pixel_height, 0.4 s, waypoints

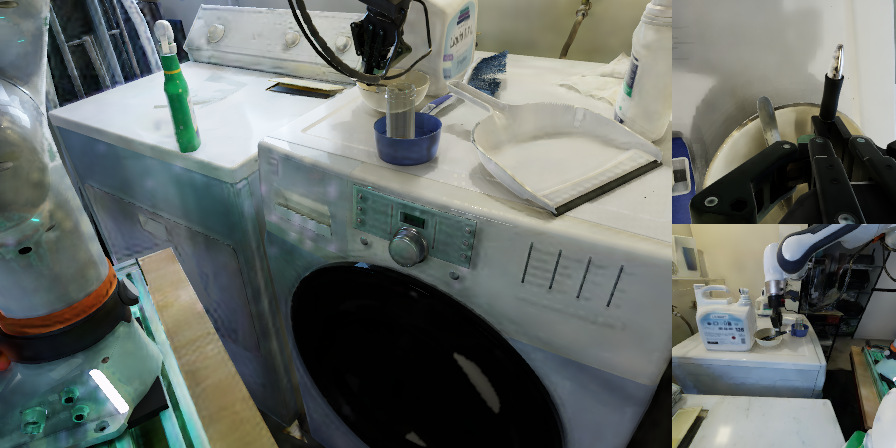R 42 279 870, -28 96 8, -67 -25 70, 10. Camera 349, -4 57 82, 100 8 0

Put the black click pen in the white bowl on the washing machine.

R372080064498501499490
